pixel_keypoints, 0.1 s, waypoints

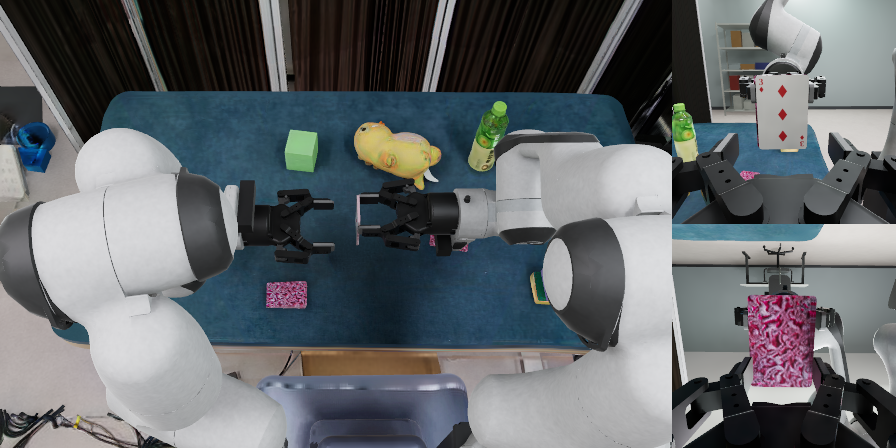R 54 -17 1005, -100 1 -1, 1 87 -50, 53. L -11 3 1035, 100 0 3, 1 86 -51, 80. Camera 1151, 0 -50 -87

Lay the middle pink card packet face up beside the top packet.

R598485500530464497531507503 L432502504498540501498465503
